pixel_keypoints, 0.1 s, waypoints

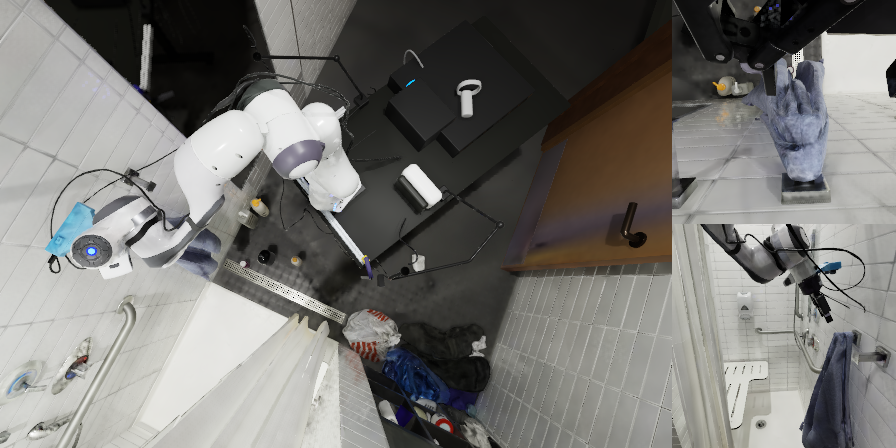R -634 33 951, -44 -6 90, -46 87 -17, 80. Camera 1770, 0 -18 -98

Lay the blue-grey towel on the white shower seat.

R280516509293491506278532508
